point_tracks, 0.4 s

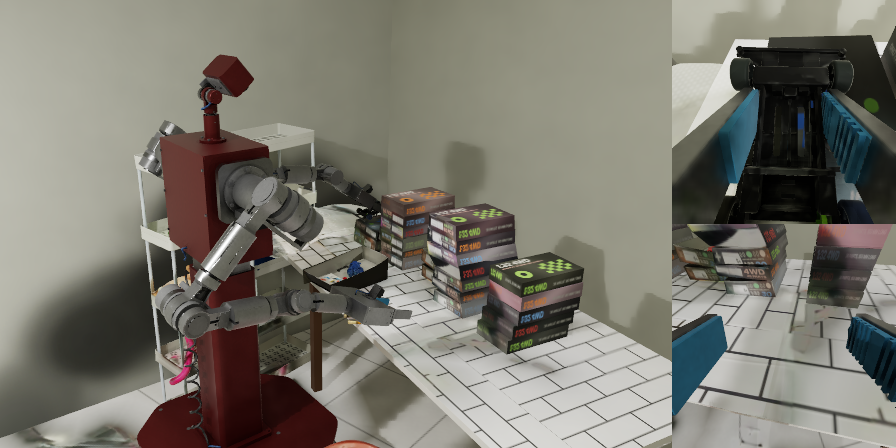R 149 212 1588, 75 14 65, 60 27 -75, 74. L 146 -63 2320, 65 39 66, 55 36 -75, 38. Camera 879, 0 -94 -34
0: (360.8, 305.6, 1.510)
1: (383.0, 301.5, 1.623)
2: (408.1, 315.3, 1.552)
10: (355.3, 193.3, 2.241)
11: (380.4, 209.6, 2.299)
12: (371.1, 204.3, 2.342)

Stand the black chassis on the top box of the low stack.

0: (360.3, 305.8, 1.512)
1: (382.5, 301.7, 1.625)
2: (407.5, 315.5, 1.554)
10: (361.1, 193.7, 2.224)
11: (387.6, 209.4, 2.275)
12: (379.5, 205.3, 2.317)
